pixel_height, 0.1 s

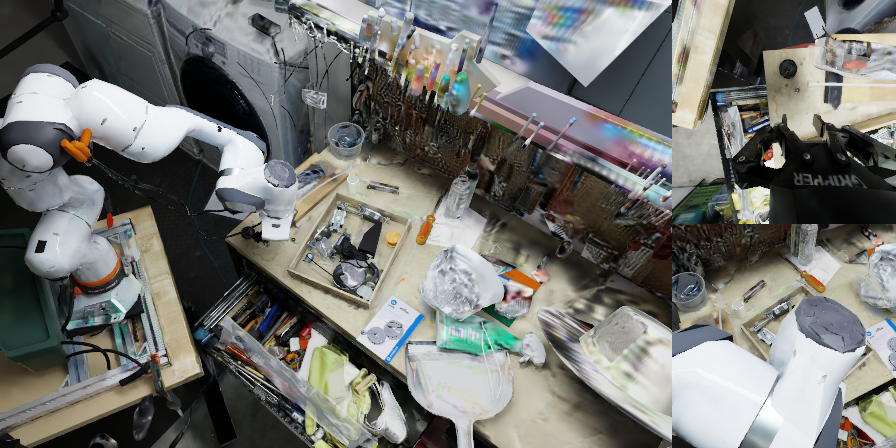R -173 1156 761, -15 97 17, 70 -1 71, 50. Camera 1227, 0 82 57, 100 0 0

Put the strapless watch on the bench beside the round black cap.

R289240072493495493499
